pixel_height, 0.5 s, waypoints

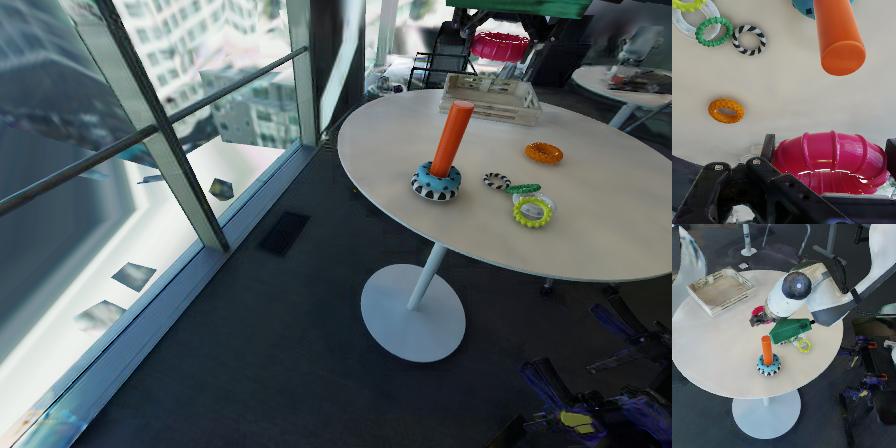R 261 108 489, 29 84 46, -83 -2 56, 82. Camera 378, 1 72 69, 100 -1 0

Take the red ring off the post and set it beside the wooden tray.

R521049254495506500461
